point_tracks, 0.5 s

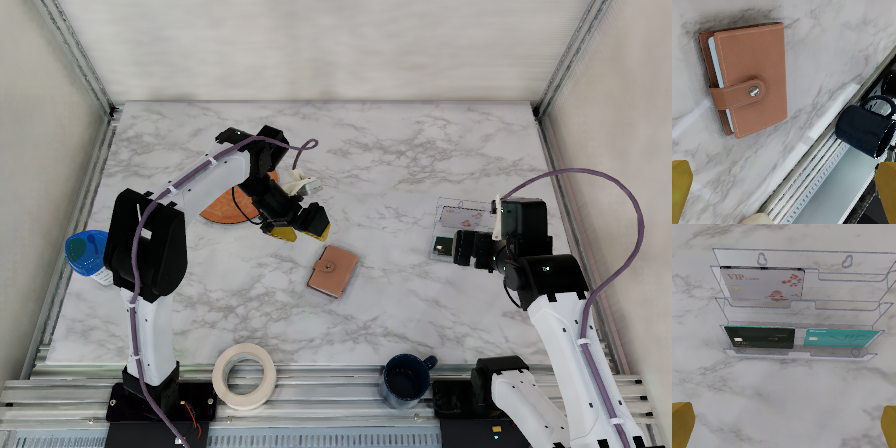R 286 42 871, 5 -12 99, 99 9 -4, 93. L -57 27 938, 58 66 48, 66 -3 -75, 92. Camera 944, 1 -51 -86
0: (511.1, 259.1, 0.752)
1: (460.1, 243.7, 0.874)
2: (521.5, 249.4, 0.869)
10: (268.3, 196.3, 0.880)
11: (325.5, 237.3, 0.896)
12: (290.7, 238.0, 0.980)

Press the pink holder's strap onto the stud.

0: (511.8, 258.1, 0.750)
1: (460.5, 241.6, 0.871)
2: (522.2, 247.5, 0.866)
10: (268.3, 196.4, 0.880)
11: (325.7, 237.3, 0.896)
12: (290.6, 238.0, 0.980)
